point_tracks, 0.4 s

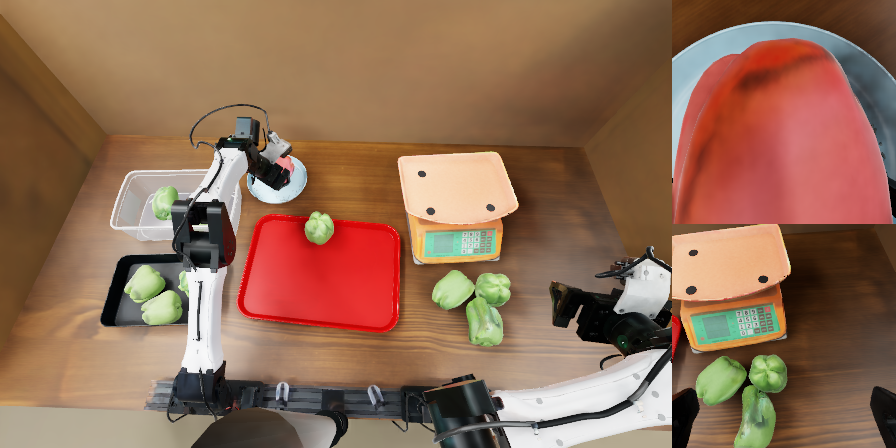R 415 113 545, 9 -36 93, 99 11 -5, 95. L -178 -147 998, 30 10 95, 80 52 -30, 78. Camera 845, 0 -48 -88
0: (642.9, 342.4, 0.433)
1: (551.0, 287.9, 0.548)
2: (623.0, 296.5, 0.542)
10: (256.3, 164.9, 0.884)
11: (289.5, 183.3, 0.983)
12: (265.5, 167.8, 1.013)

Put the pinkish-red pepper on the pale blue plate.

0: (642.8, 342.4, 0.434)
1: (550.6, 287.9, 0.548)
2: (623.1, 296.3, 0.542)
10: (256.0, 165.4, 0.885)
11: (291.7, 185.3, 0.981)
12: (263.6, 166.9, 1.017)
